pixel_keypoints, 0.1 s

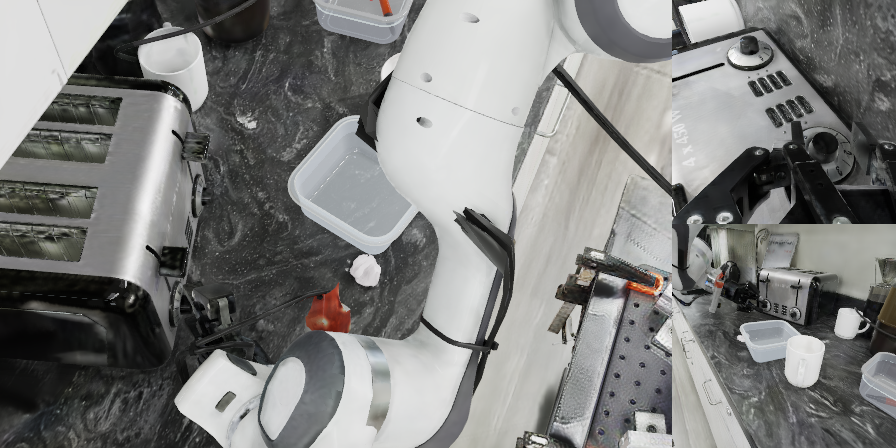R -153 91 1010, -45 -47 76, -4 86 51, 40. Camera 963, 0 -51 -86

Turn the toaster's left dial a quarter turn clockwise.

R402718498361590499363651497
